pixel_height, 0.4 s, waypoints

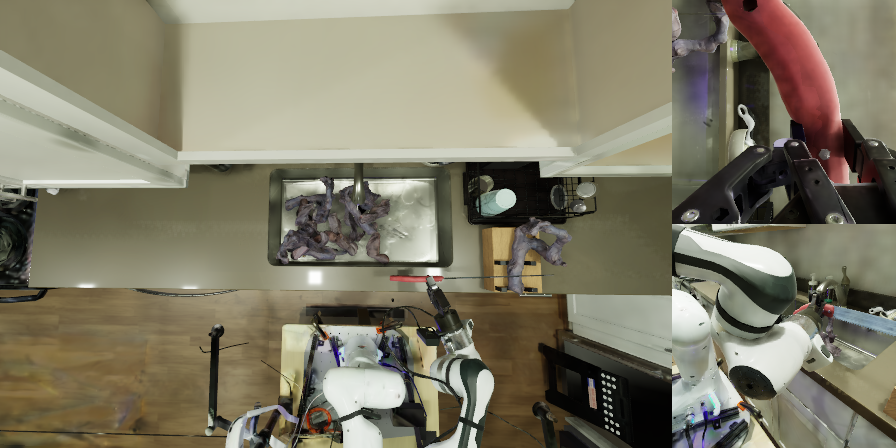R 245 975 -88, -39 2 92, -1 -100 2, 31. Camera 1150, -6 99 10, 100 6 0

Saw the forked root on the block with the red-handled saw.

R427280183501500497469
